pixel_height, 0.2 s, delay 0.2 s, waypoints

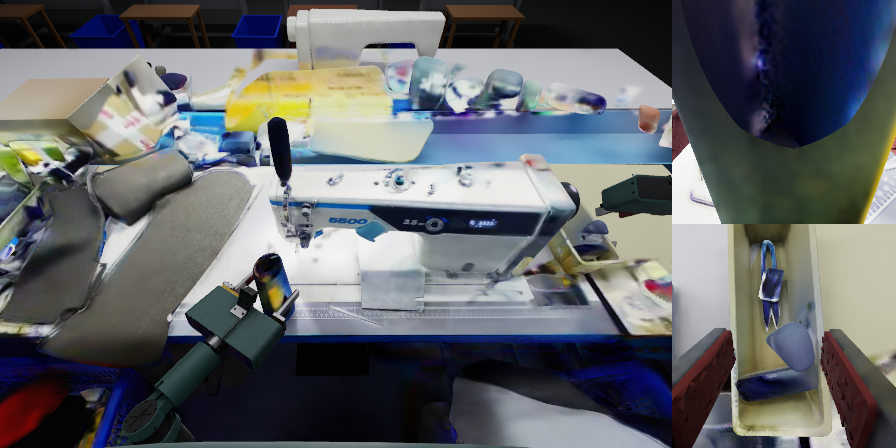R 580 494 446, 3 89 46, 100 1 -8, 38. L -120 558 309, 52 17 84, 85 0 -52, 86. Base. Camera 656, 0 77 64, 100 0 0

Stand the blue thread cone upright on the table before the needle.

R614212162500500500499 L253304117499500500499
